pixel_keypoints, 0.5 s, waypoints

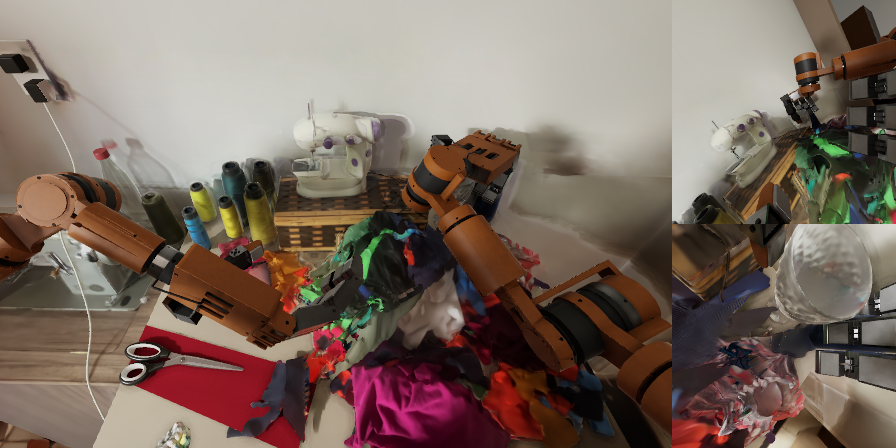R 307 -96 845, -23 69 69, -97 -25 -6, 63, tips -127 -38 144, -194 -139 120, -144 -150 127, -106 -163 117. L -97 49 543, 16 -69 70, 95 -8 -29, 101, tips -131 46 139, -194 160 118, -169 189 117, -140 213 105. Base. Camera 679, -1 -71 -70

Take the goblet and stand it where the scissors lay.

R639373497629438497602427497t500500500i500500500m500500500 L419637500475540501413546499t500500500m500500500r500500500 B500500500
